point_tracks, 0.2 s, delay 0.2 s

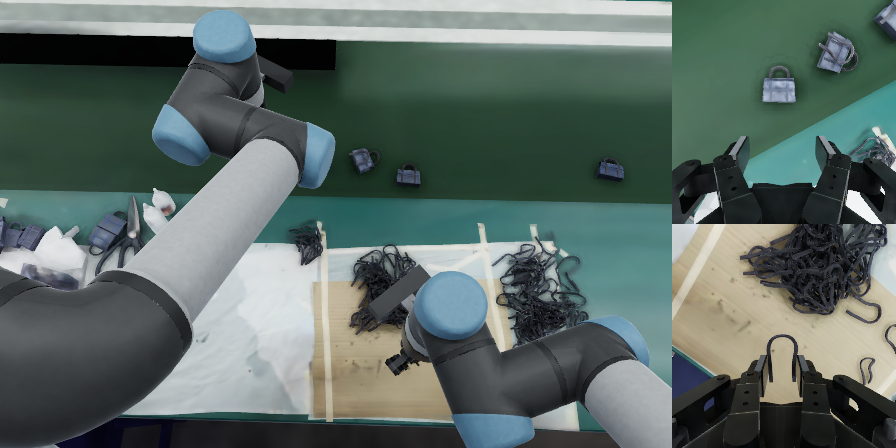R 127 196 894, 0 38 93, 78 -58 24, 25. L -144 -131 1000, 0 38 93, 86 48 -20, 59. Camera 988, 0 -38 -93
0: (429.3, 334.0, 0.783)
1: (406.8, 358.8, 0.889)
2: (428.5, 340.5, 0.900)
10: (242.9, 109.9, 0.889)
11: (272.3, 159.1, 0.992)
12: (234.5, 138.4, 1.007)

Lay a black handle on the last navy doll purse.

0: (429.3, 334.2, 0.783)
1: (412.8, 353.8, 0.892)
2: (422.5, 345.6, 0.897)
10: (187.8, 154.0, 0.775)
11: (227.4, 204.4, 0.879)
12: (185.6, 180.2, 0.894)
